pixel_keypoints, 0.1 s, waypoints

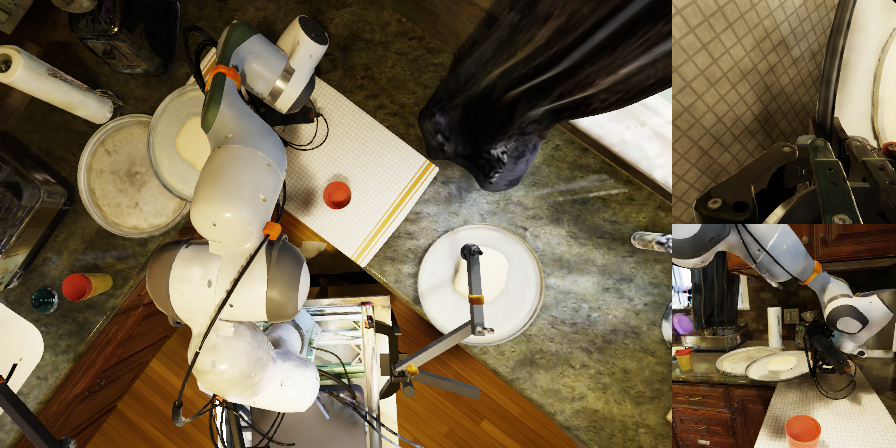R -234 -289 853, -57 23 79, -74 27 -61, 7. Camera 900, -7 -1 -100

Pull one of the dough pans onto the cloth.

R444303507428338504423339510
